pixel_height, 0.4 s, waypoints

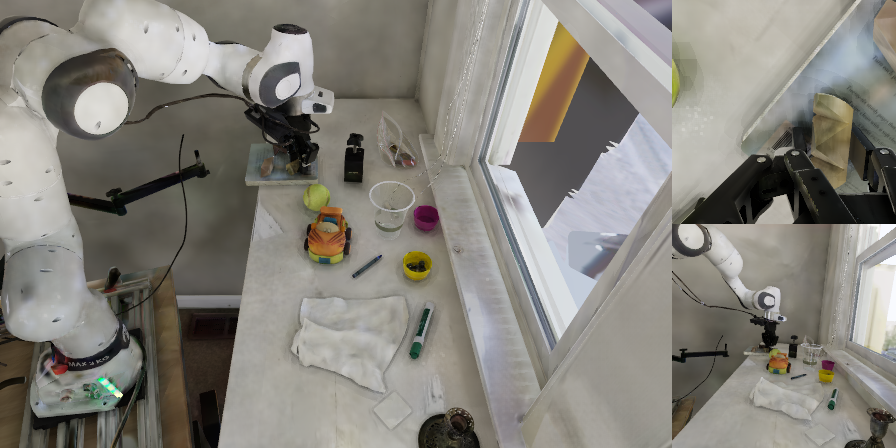R -94 714 920, -1 100 0, -66 -1 75, 37. Camera 742, 0 71 70, 100 0 0

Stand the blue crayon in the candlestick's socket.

R299147089501510498499
